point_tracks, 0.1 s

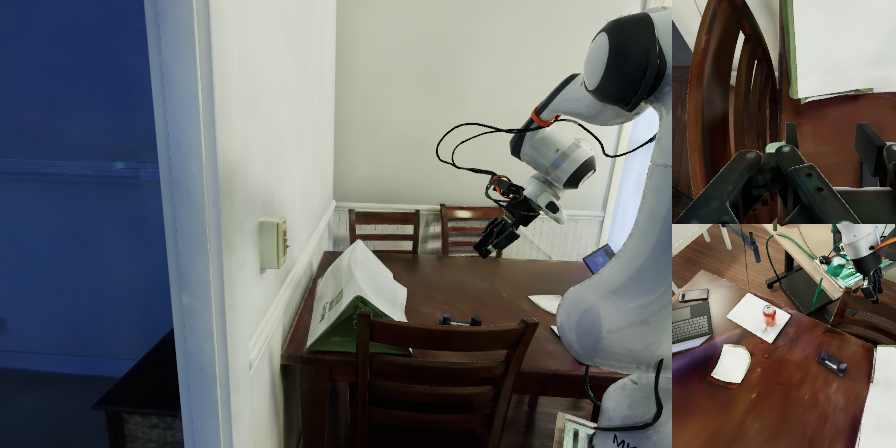R 382 70 968, -64 73 25, 8 -26 96, 48. Camera 611, 2 -97 -23
0: (515.5, 217.1, 0.939)
1: (484.9, 254.8, 0.936)
2: (477.1, 246.4, 1.001)

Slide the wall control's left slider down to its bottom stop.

0: (499.1, 222.0, 0.912)
1: (461.0, 254.3, 0.913)
2: (456.3, 246.9, 0.971)
